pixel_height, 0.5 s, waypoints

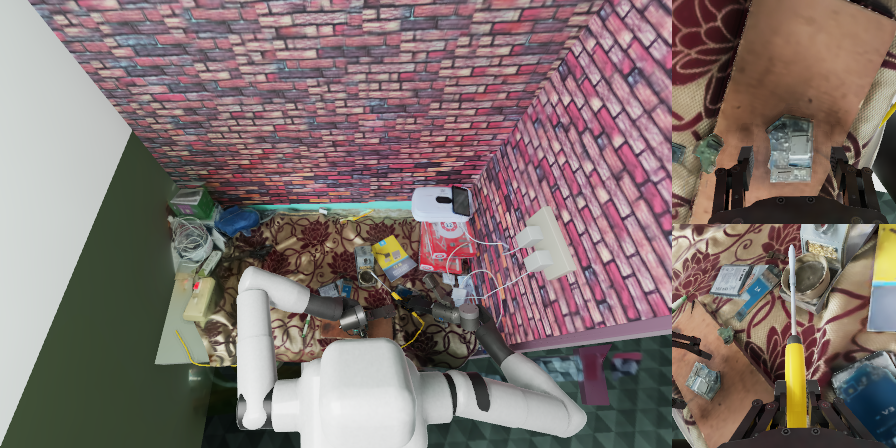R 230 1195 269, -74 57 36, 64 42 64, 16. L 78 1239 180, 17 98 5, 29 0 -96, 62. Camera 1285, -2 89 45, 100 2 0

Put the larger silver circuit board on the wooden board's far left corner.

R401300091500500500484 L362327026500499500499
